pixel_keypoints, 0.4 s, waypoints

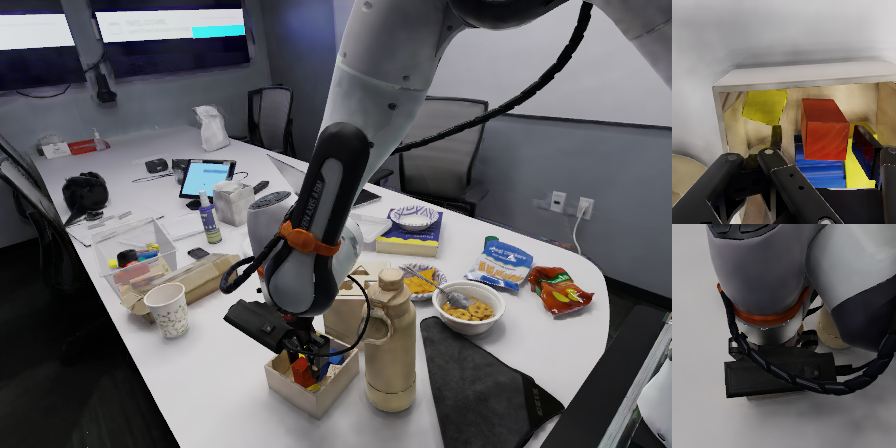R -60 270 715, 12 90 42, -74 -20 64, 54. Camera 607, -8 -90 -44

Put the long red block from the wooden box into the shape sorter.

R458639504479725509455700502
